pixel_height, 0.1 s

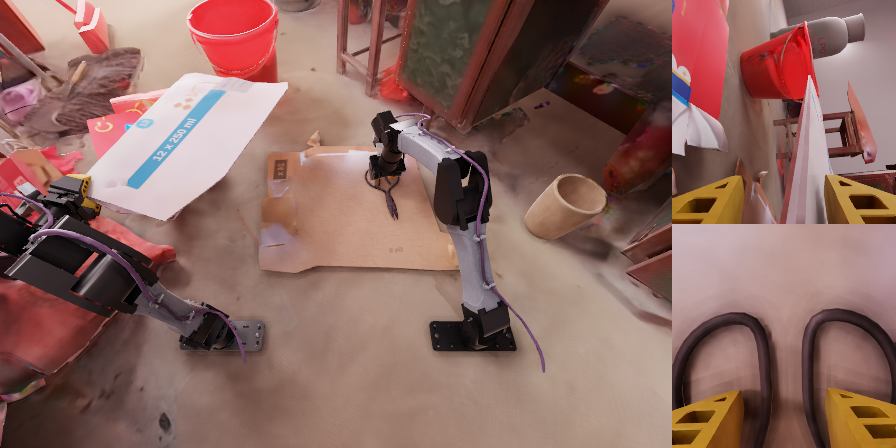R 146 742 624, -5 97 25, 99 1 15, 38. L -579 524 417, 15 8 99, 21 -98 5, 37. Camera 770, -1 86 51, 100 1 0

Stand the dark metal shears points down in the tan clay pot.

R382173027501501500499 L089185246500500500463
